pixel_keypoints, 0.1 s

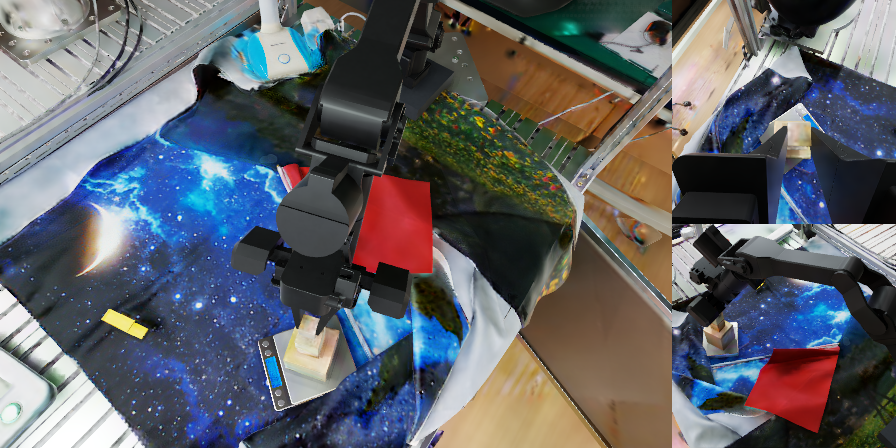R -28 112 485, -19 88 43, -95 -27 12, 15. Camera 653, 3 -49 -87

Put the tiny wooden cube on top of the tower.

R496512508485651509468644505
